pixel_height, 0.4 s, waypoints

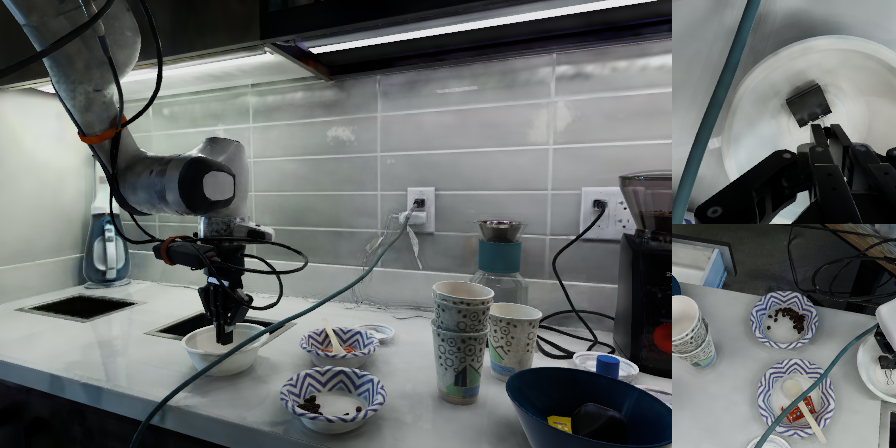R -203 265 694, -3 100 -1, -78 -2 62, 11. Camera 323, 0 9 100, 100 1 0

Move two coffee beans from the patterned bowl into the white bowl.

R227346040501497496490
